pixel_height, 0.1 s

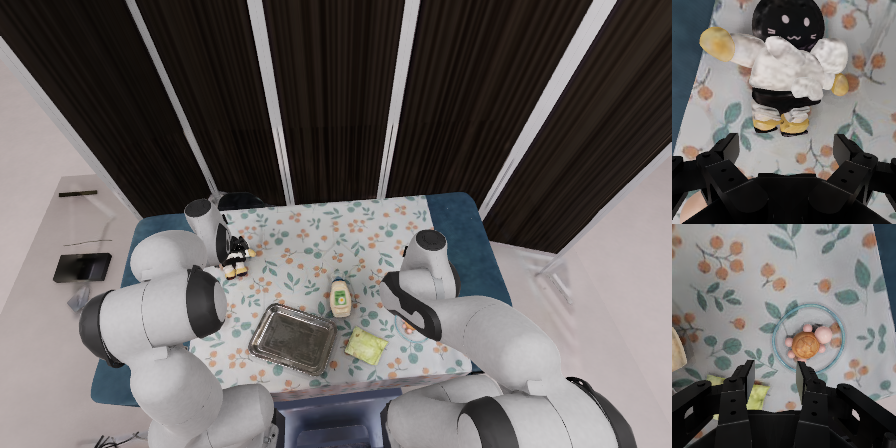R 210 1034 431, -2 100 -1, 95 1 -30, 38. L -368 1086 587, 0 100 6, 90 -3 44, 85. Camera 1201, 0 83 56, 100 1 0

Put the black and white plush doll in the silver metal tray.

R415291176501502498500 L230262093493498500500
